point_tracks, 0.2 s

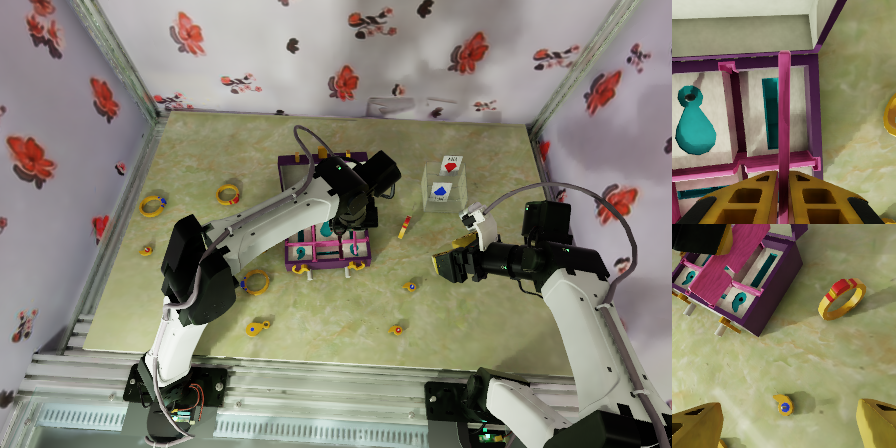R 224 56 687, -61 -6 79, 75 -37 55, 65. L 40 -6 765, 10 19 98, 99 -4 -10, 4. Camera 784, 1 -47 -88
0: (508.0, 260.3, 0.592)
1: (435.1, 260.8, 0.663)
2: (459.7, 243.3, 0.710)
10: (350.9, 208.9, 0.648)
11: (359.6, 221.1, 0.764)
12: (348.7, 221.6, 0.766)

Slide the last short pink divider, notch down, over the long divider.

0: (517.5, 276.7, 0.578)
1: (446.4, 278.2, 0.665)
2: (470.8, 248.9, 0.695)
10: (343.4, 210.6, 0.658)
11: (346.2, 222.7, 0.775)
12: (337.3, 223.2, 0.775)
